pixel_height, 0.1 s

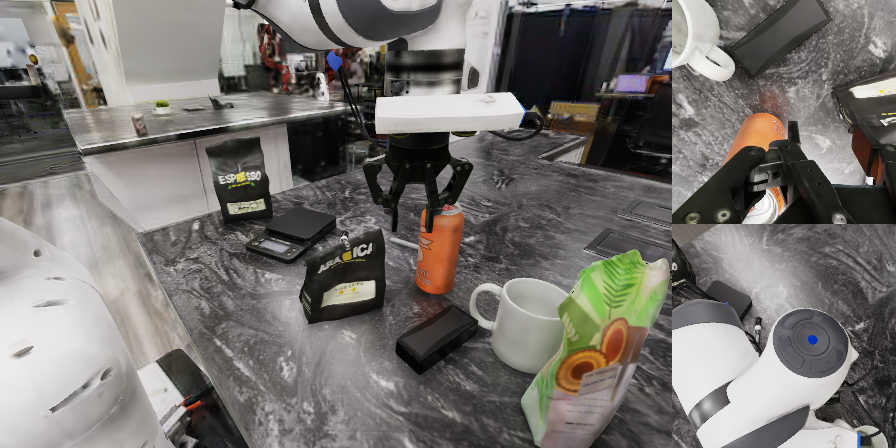R 101 220 418, 0 100 -2, -100 0 6, 40. Camera 382, -1 46 89, 100 3 0

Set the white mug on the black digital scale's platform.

R438232160501494500501
